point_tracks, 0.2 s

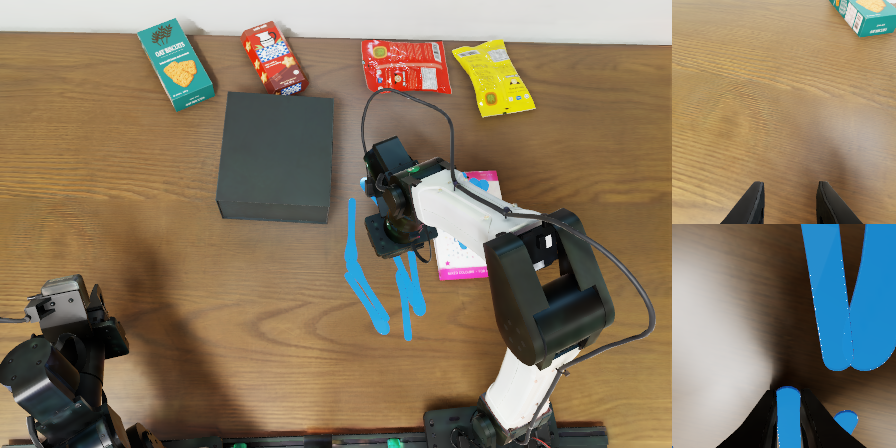R 97 35 965, -7 35 94, 94 -29 17, 11. L -340 98 775, -23 -66 72, 97 -20 13, 25. Camera 924, 7 -34 -94
0: (405.6, 220.0, 0.853)
1: (384.4, 247.6, 0.963)
2: (401.4, 242.1, 0.968)
10: (79.2, 369.2, 0.689)
11: (104.1, 291.9, 0.778)
12: (70.5, 298.9, 0.772)

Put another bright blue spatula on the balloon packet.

0: (405.5, 220.0, 0.857)
1: (388.1, 247.3, 0.967)
2: (398.9, 243.8, 0.970)
10: (79.2, 369.2, 0.689)
11: (104.3, 291.8, 0.778)
12: (70.3, 299.0, 0.772)
